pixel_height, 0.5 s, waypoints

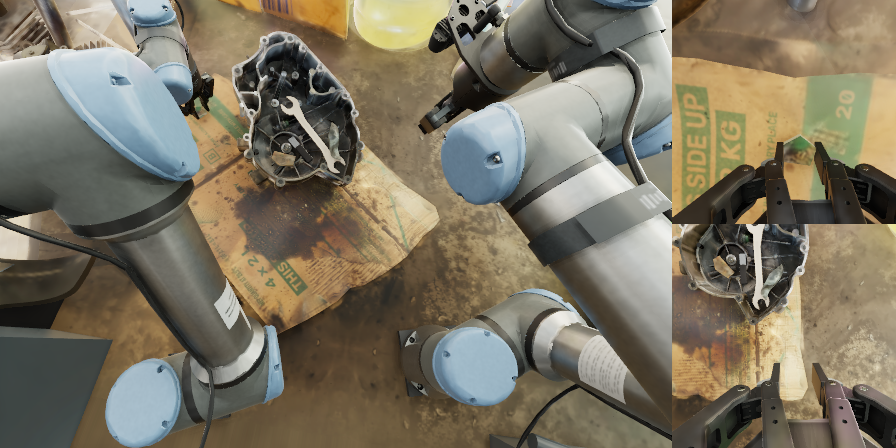R 190 429 374, -18 94 28, 76 -5 65, 33. L -360 683 614, -10 99 13, 64 -3 77, 32. Camera 755, 3 93 37, 100 -3 0

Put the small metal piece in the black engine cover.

R433121326500500500499 L197083192502500501468
